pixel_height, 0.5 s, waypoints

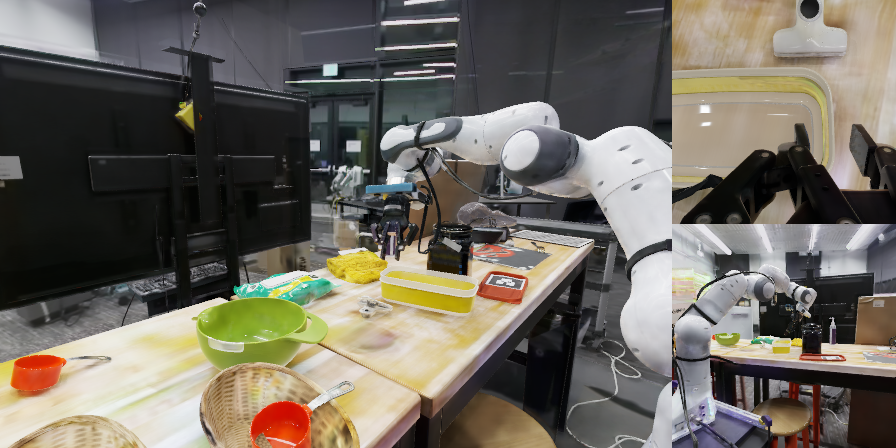R 149 260 937, -19 83 -52, -86 11 49, 37. Camera 361, 0 18 98, 100 -1 0

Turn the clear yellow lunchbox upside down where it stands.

R388258092499499504500
